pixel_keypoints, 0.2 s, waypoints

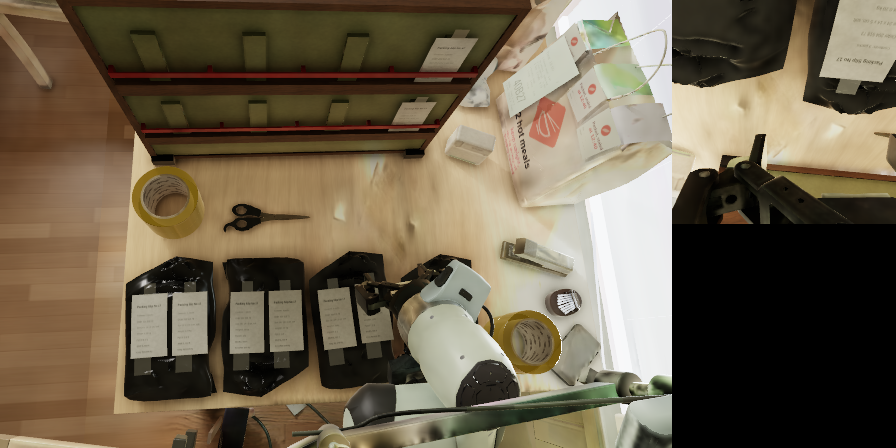R 96 83 801, -17 -27 95, -98 17 -13, 87. Camera 899, 13 -26 -96

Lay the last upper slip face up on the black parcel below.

R581618501590563501526581500
